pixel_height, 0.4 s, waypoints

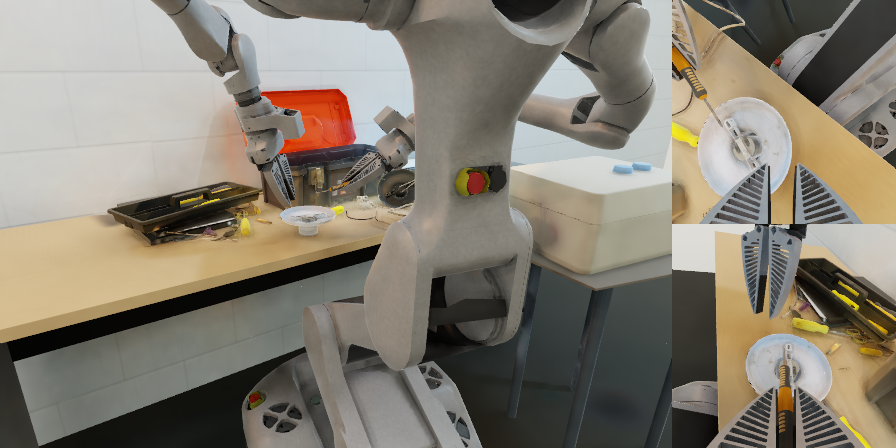R 29 279 1067, -77 63 -9, -29 -22 93, 15. L -114 291 994, 27 94 19, -27 27 -92, 22. Camera 406, 0 34 94, 100 0 0

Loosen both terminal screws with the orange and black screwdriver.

R352185127486509493485 L289204101503513512502
